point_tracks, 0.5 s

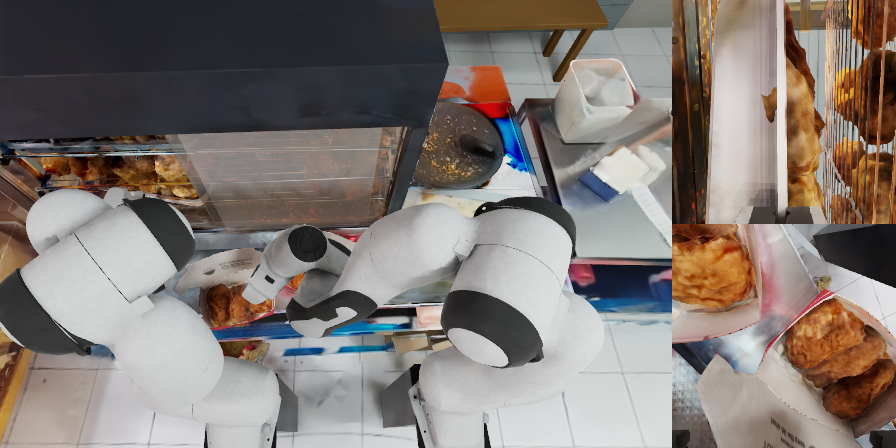R -162 104 970, -40 25 88, -50 75 -43, 78. L -486 -65 1004, 8 -85 52, 1 -52 -85, 4. Camera 1100, 1 -46 -89
0: (282.7, 258.9, 0.864)
1: (280.1, 251.5, 0.992)
2: (256.7, 283.8, 0.949)
10: (124.6, 240.0, 0.942)
11: (139.4, 195.2, 0.994)
12: (143.4, 200.8, 1.015)

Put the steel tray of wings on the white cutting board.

0: (282.9, 259.0, 0.865)
1: (280.1, 251.6, 0.992)
2: (256.8, 283.8, 0.949)
10: (114.6, 243.3, 0.937)
11: (129.7, 198.4, 0.990)
12: (133.1, 202.9, 1.007)
